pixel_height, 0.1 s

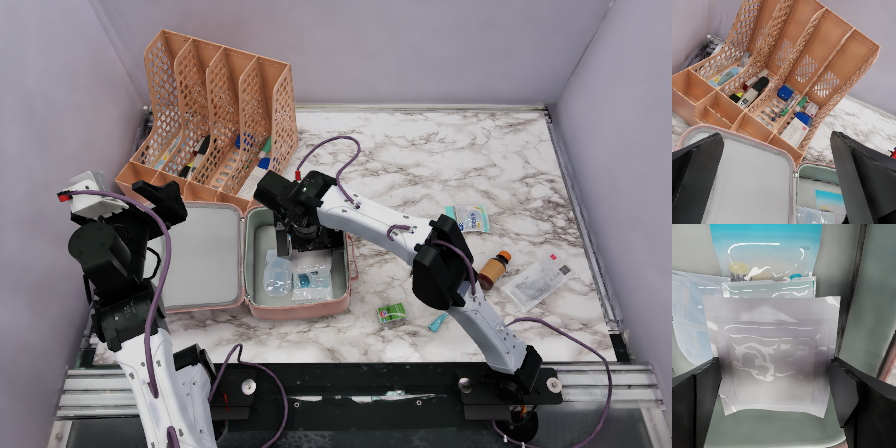R -50 885 446, 0 96 29, 99 -3 11, 83. L -315 657 436, -13 6 99, 91 -40 14, 89. Camera 968, 1 87 50, 100 -1 0

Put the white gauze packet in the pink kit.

R309248076506501505493 L150195310
